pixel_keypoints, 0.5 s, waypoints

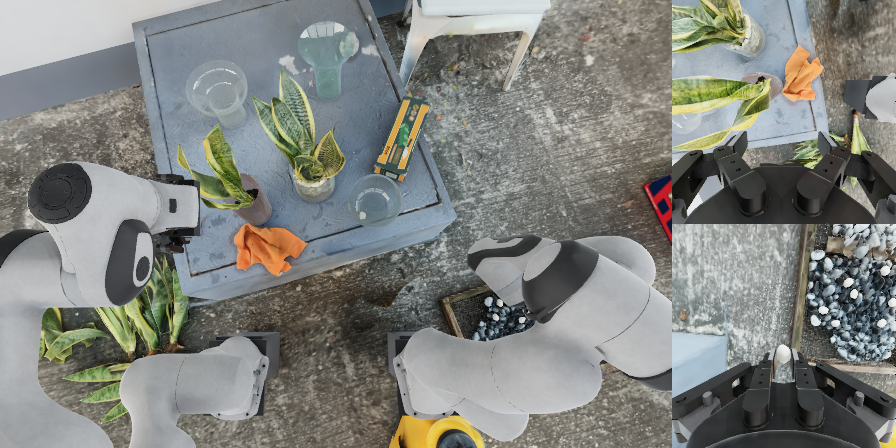R 506 153 1097, 3 25 97, 38 89 -25, 17. L -303 -16 707, 0 6 100, 2 100 -6, 85. Camera 1394, -2 -26 -97

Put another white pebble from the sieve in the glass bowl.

R633495416618506423620516427
